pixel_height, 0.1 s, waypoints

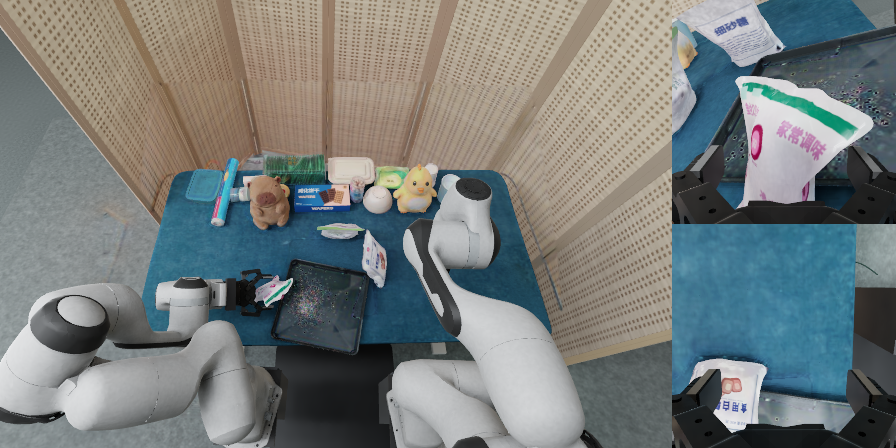R 285 904 394, 0 100 -4, -2 -4 -100, 85. L -184 1120 376, 89 42 19, 3 35 -94, 85. Camera 1201, 2 87 49, 100 -2 0

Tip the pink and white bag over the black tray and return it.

L275291076500500500500
